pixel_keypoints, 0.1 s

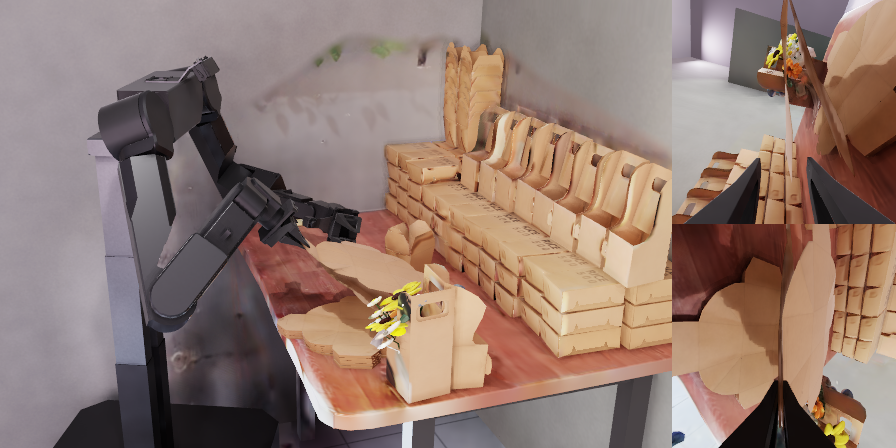R -69 45 1728, 69 61 38, 70 -70 -15, 3. L 43 35 1938, 31 30 -90, -24 94 23, 35. Camera 835, 0 -94 -34

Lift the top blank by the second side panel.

R430480500466534500472526500 L506510485519543483524517484
